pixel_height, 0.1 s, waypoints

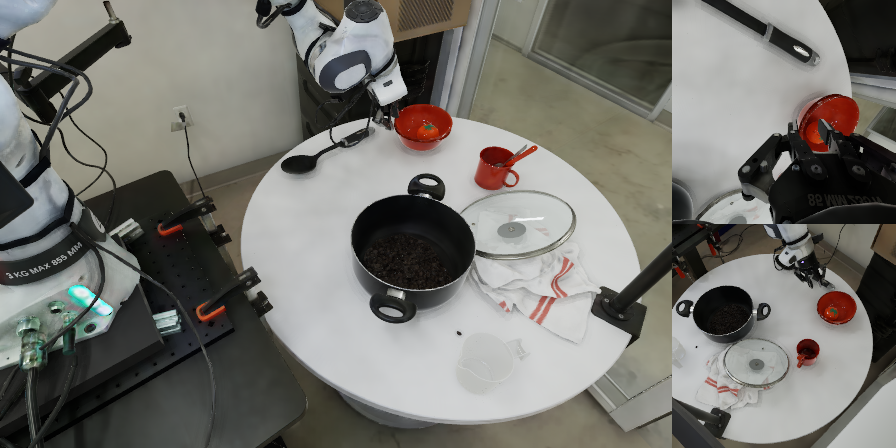R 132 575 873, 26 91 31, 43 -40 81, 36. Camera 690, -2 75 66, 100 3 0

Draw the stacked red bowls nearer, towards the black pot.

R402119124511529503499
